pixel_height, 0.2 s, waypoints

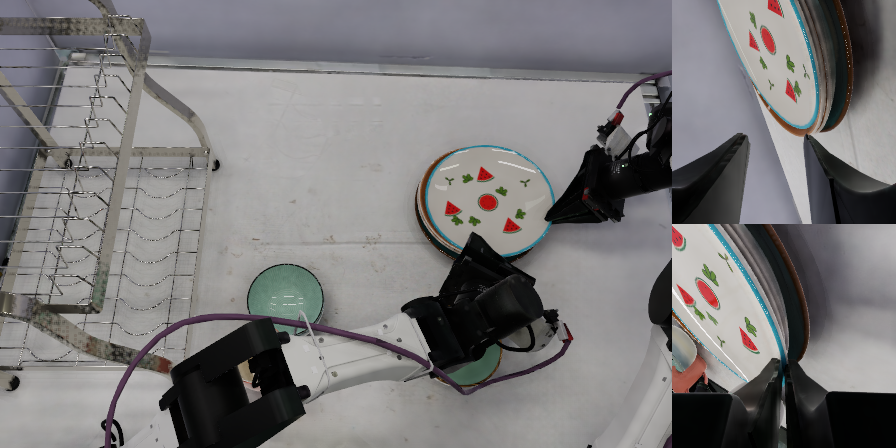R 358 839 425, -56 81 18, 75 59 -30, 4. L 209 799 339, 42 53 74, -28 85 -45, 40. Camera 908, 1 90 43, 100 -1 0

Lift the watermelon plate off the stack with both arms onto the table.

R565211076501501497496 L473253108500500500499
